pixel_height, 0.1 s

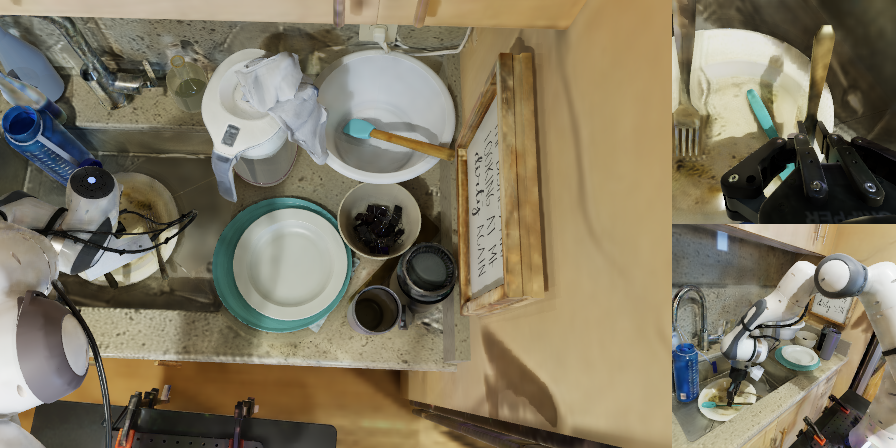R -516 1206 271, -34 93 -15, -76 -36 -54, 17. Camera 1276, 1 96 27, 100 -1 0

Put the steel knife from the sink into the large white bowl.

R096255074498500498483
